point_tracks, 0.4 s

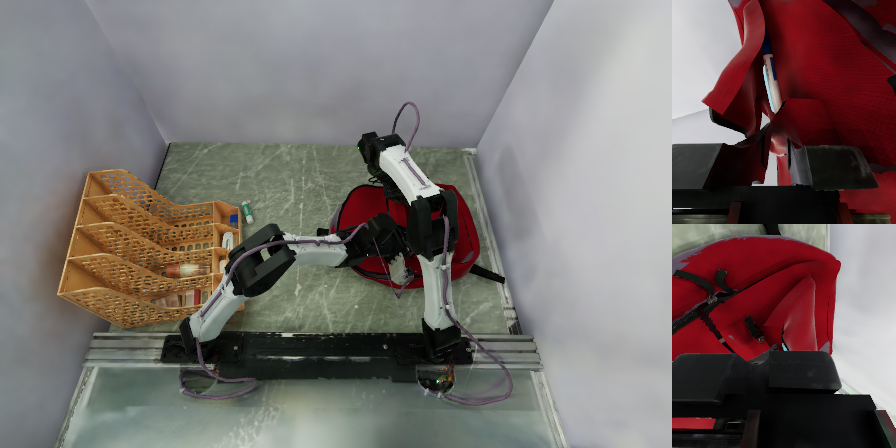R 215 -69 1026, 58 25 77, 81 -7 -59, 0. L 206 31 1010, 81 1 58, -47 61 65, 21. Camera 960, 3 -52 -85
0: (389.1, 187.4, 0.933)
1: (404.6, 201.2, 1.031)
2: (410.8, 200.4, 1.020)
10: (375.4, 234.9, 0.940)
11: (401.6, 238.4, 1.023)
12: (409.9, 230.2, 0.996)

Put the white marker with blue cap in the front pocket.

0: (389.2, 187.4, 0.933)
1: (404.7, 201.1, 1.031)
2: (410.9, 200.4, 1.020)
10: (373.5, 231.4, 0.928)
11: (399.9, 234.9, 1.012)
12: (408.4, 226.0, 0.985)
